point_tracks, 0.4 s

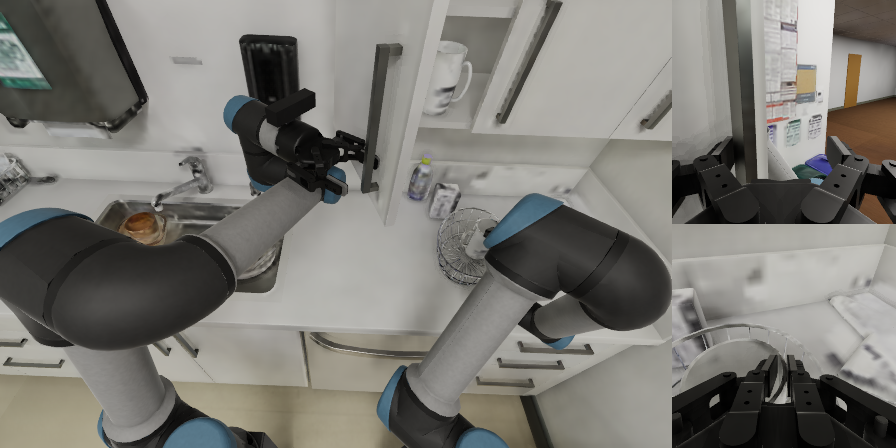R 544 24 1009, 32 -32 89, 93 30 -23, 11. L 37 -79 495, 78 48 -40, -63 57 -53, 79. Camera 897, 3 -67 -74
0: (508.8, 245.1, 0.902)
1: (497.4, 229.8, 1.013)
2: (507.3, 232.6, 1.006)
10: (304.0, 146.5, 0.543)
11: (339.9, 190.8, 0.468)
12: (376.4, 160.8, 0.521)

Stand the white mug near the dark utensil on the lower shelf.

0: (521.3, 230.8, 0.843)
1: (509.5, 216.6, 0.952)
2: (516.5, 218.5, 0.947)
10: (303.9, 146.3, 0.543)
11: (339.8, 190.7, 0.469)
12: (376.3, 160.7, 0.521)
